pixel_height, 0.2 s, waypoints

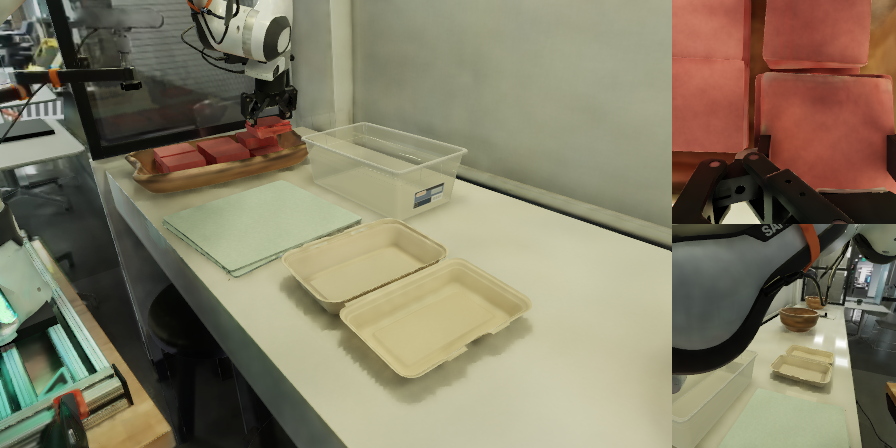R -189 297 1173, -18 94 29, 85 0 52, 77. Camera 409, -2 45 89, 100 5 0

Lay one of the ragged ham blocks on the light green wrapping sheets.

R264131120499501500460
